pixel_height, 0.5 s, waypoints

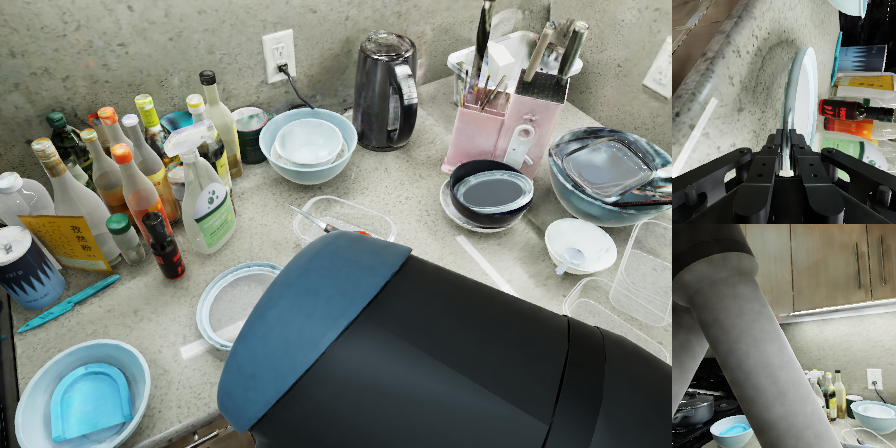R -51 716 411, -84 45 31, -43 -89 15, 5. Camera 766, 0 76 66, 100 0 0

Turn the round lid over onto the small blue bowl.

R290279173459504530495
